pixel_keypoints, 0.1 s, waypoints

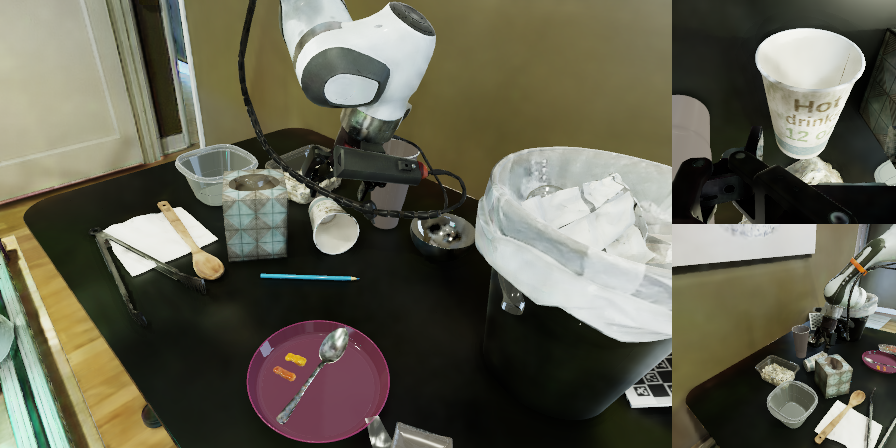R 0 -52 779, -28 59 76, -95 -6 -31, 88. Camera 492, 4 -83 -55

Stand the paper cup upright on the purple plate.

R522393509529466506474461506
